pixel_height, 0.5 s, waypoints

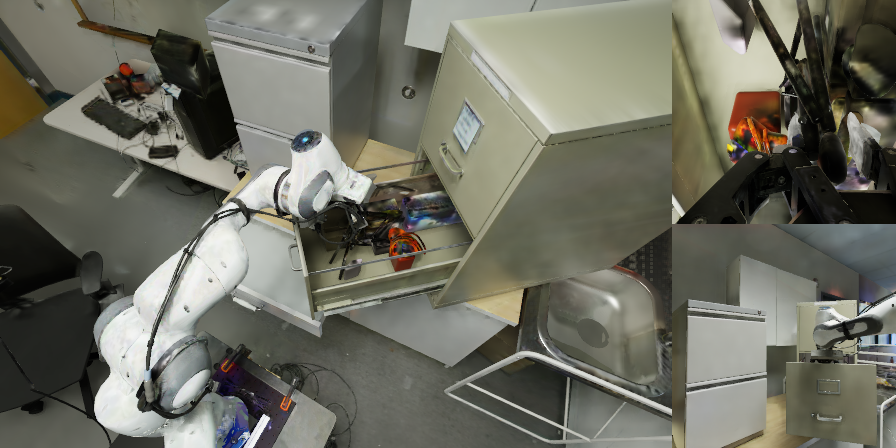R 71 782 556, 39 91 9, -21 0 98, 33. Camera 1116, 0 82 57, 100 0 0

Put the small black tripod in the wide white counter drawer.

R354219352500500500467
